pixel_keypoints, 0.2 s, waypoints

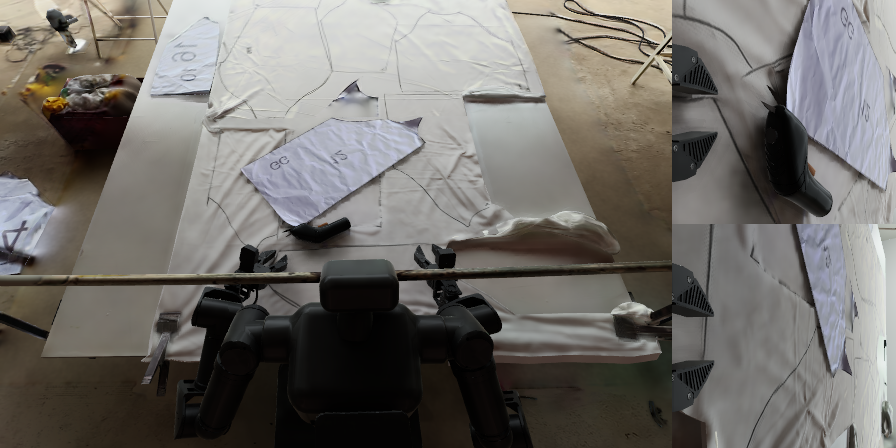R 305 86 1256, -9 -49 87, 99 -10 5, 42. L -195 112 1270, 35 -31 88, 90 37 -23, 36. Camera 1166, 0 -51 -86

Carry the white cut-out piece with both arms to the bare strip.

R601569500583539500598537500 L425573505452557504435545506
